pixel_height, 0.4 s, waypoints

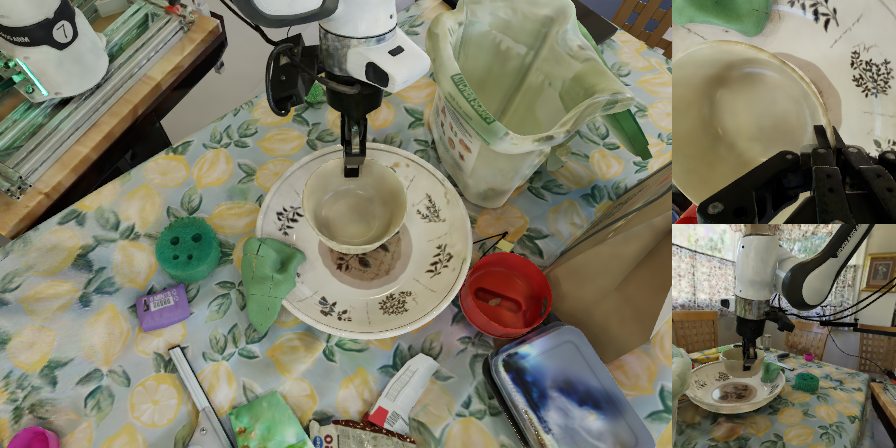R 26 567 376, 0 96 -28, -2 28 96, 5. Camera 702, 0 89 45, 100 0 0

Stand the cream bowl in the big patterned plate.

R360189087498495499495
